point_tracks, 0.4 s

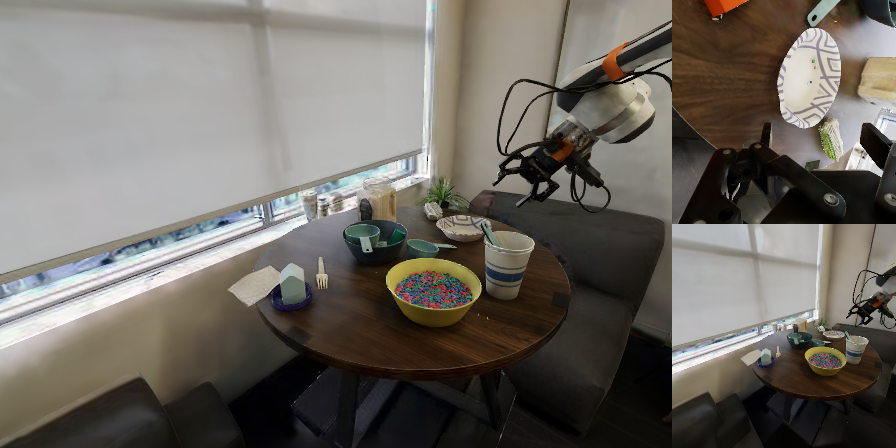R 462 -78 866, -55 66 51, -75 -66 4, 83. Camera 419, -8 -92 -39
0: (544.3, 162.0, 0.804)
1: (519.9, 207.7, 0.864)
2: (490.8, 183.0, 0.868)

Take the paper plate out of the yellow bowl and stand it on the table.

0: (550.6, 158.3, 0.787)
1: (527.2, 206.7, 0.841)
2: (495.2, 180.4, 0.849)
